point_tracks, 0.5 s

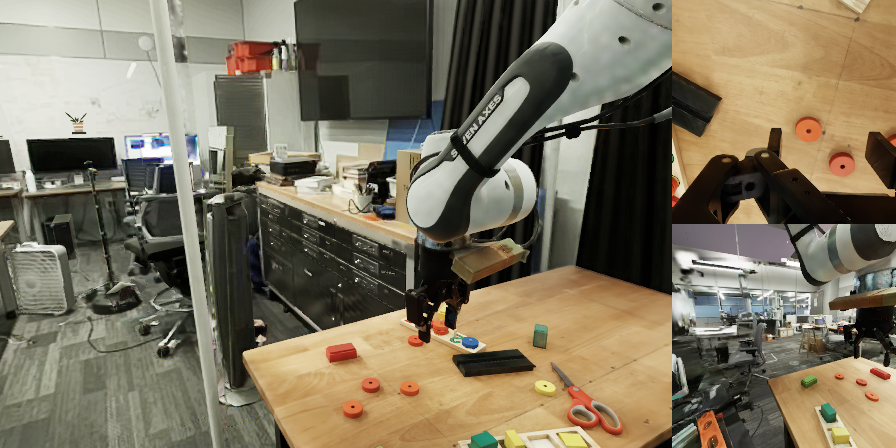R 179 188 732, 3 95 30, -80 21 -56, 60. Camera 515, -1 -97 -24
0: (441.2, 268.3, 0.696)
1: (452.8, 323.5, 0.755)
2: (422.5, 339.4, 0.710)

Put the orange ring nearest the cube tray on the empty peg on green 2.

0: (418.4, 289.9, 0.753)
1: (429.9, 341.2, 0.809)
2: (401.5, 356.6, 0.760)
